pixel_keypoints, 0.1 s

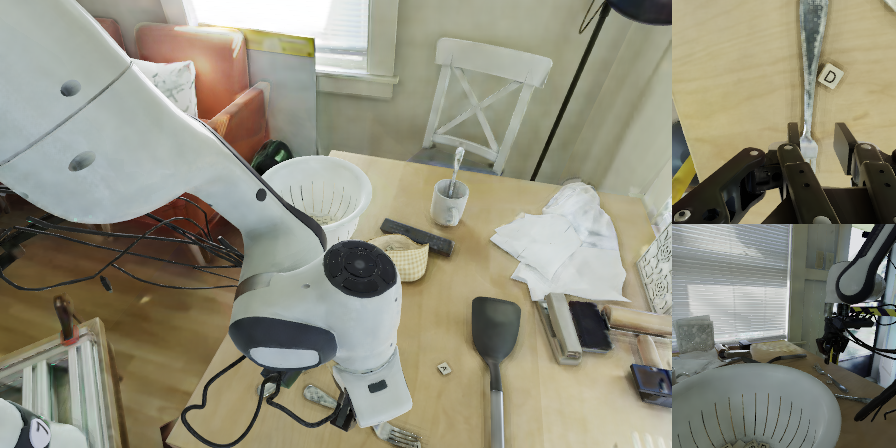R 35 281 592, 4 71 70, 43 -65 63, 30. Camera 688, -2 -72 -70

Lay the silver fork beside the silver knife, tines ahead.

R526716501518786502530746497
